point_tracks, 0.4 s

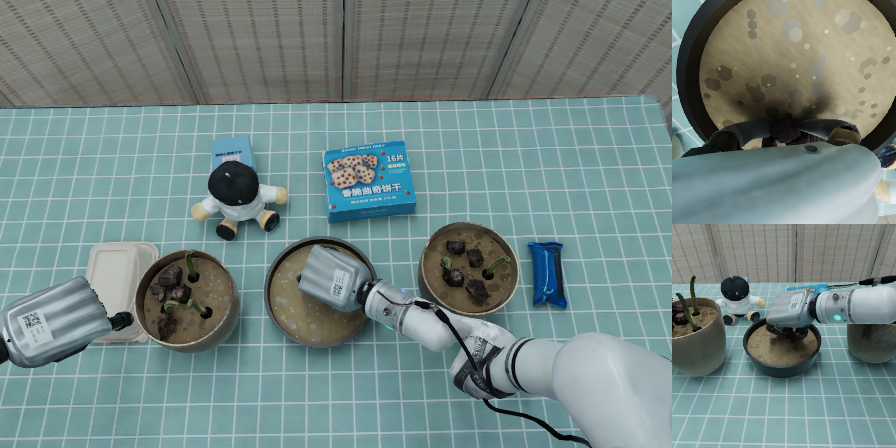R -5 100 849, 8 16 98, -95 -28 12, 18, tips 2 106 117, -9 126 142, -13 84 77, -31 89 70, -47 89 61. L -327 150 669, 1 39 92, 85 -49 20, 34, tips -2 92 126, 15 123 152, 17 85 87, 30 82 75, 47 84 65. Camera 861, -1 -39 -92
0: (326.3, 277.8, 0.731)
1: (343.5, 284.6, 0.846)
2: (322.9, 278.1, 0.851)
3: (0.002, 0.106, 0.117)
4: (-0.009, 0.126, 0.142)
5: (-0.013, 0.084, 0.077)
6: (-0.031, 0.089, 0.070)
7: (-0.047, 0.089, 0.061)
10: (49.2, 314.3, 0.558)
11: (115.9, 323.0, 0.674)
12: (78.7, 344.0, 0.663)
13: (-0.002, 0.092, 0.126)
14: (0.015, 0.123, 0.152)
15: (0.017, 0.085, 0.087)
16: (0.030, 0.082, 0.075)
17: (0.047, 0.084, 0.065)

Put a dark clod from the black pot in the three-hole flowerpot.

0: (317.0, 270.9, 0.691)
1: (331.0, 278.3, 0.808)
2: (319.6, 274.5, 0.810)
10: (49.4, 314.1, 0.558)
11: (117.7, 322.0, 0.674)
12: (77.2, 344.8, 0.663)
13: (-0.002, 0.093, 0.126)
14: (0.015, 0.122, 0.151)
